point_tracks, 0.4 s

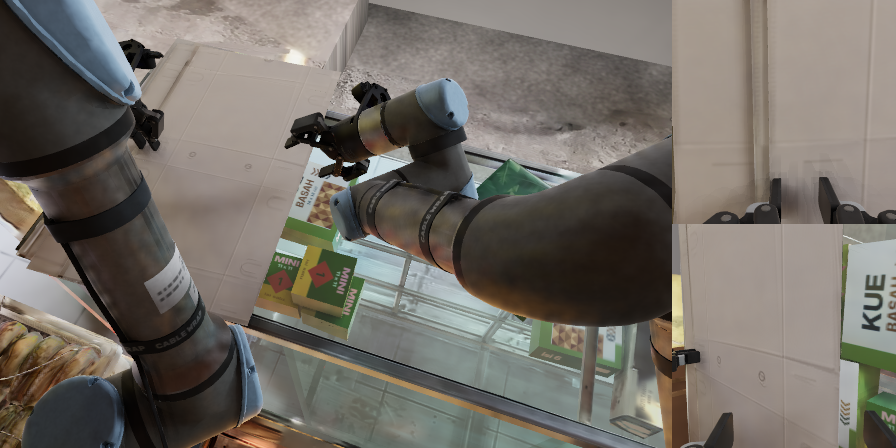R -60 -120 940, -71 17 68, 65 53 54, 88. L -374 -162 1011, 12 53 84, 96 16 -24, 29. Camera 811, 0 -52 -86
0: (351.1, 140.6, 0.858)
1: (283.1, 141.0, 0.910)
2: (323.0, 175.9, 0.969)
10: (119.2, 98.0, 0.911)
11: (158.6, 144.3, 1.006)
12: (137.1, 141.1, 1.017)

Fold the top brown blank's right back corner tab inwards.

0: (350.3, 145.9, 0.862)
1: (282.5, 146.1, 0.914)
2: (322.3, 180.7, 0.973)
10: (122.9, 99.2, 0.911)
11: (162.4, 145.5, 1.005)
12: (140.6, 142.4, 1.017)
